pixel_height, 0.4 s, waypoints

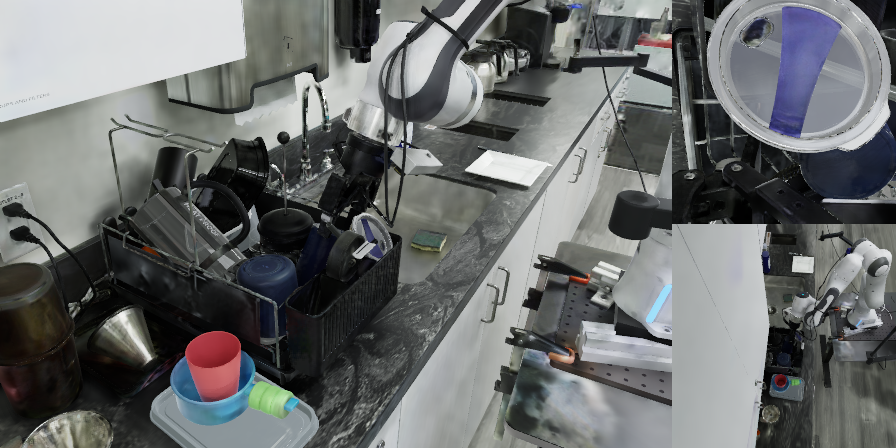R 4 458 787, -33 92 -20, -47 -34 -81, 84. Camera 776, 0 49 87, 100 -1 0

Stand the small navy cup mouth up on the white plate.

R327237312498500502500
